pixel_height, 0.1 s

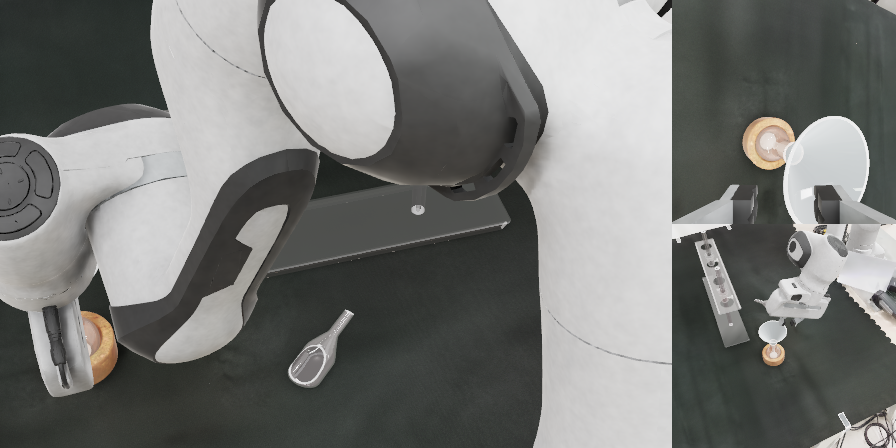R -247 728 621, -13 88 45, -25 -47 85, 32. Camera 896, 0 72 69, 100 0 0

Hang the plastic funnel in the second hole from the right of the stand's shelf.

R058295146500500500499
